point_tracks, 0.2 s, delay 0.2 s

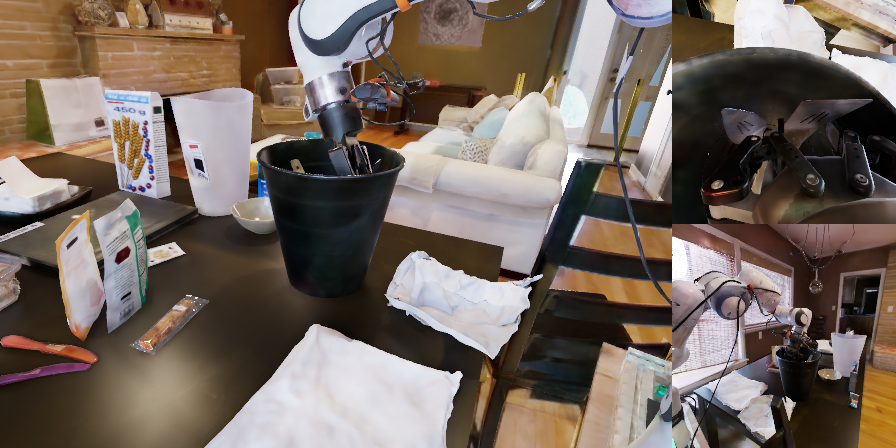R 50 -49 751, 30 95 8, -35 18 -92, 54. Camera 471, 4 -91 -41
0: (343.7, 133.7, 0.741)
1: (369.1, 194.8, 0.785)
2: (357.5, 199.9, 0.717)

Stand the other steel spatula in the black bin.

0: (340.5, 153.1, 0.771)
1: (365.5, 209.5, 0.828)
2: (350.3, 219.4, 0.744)
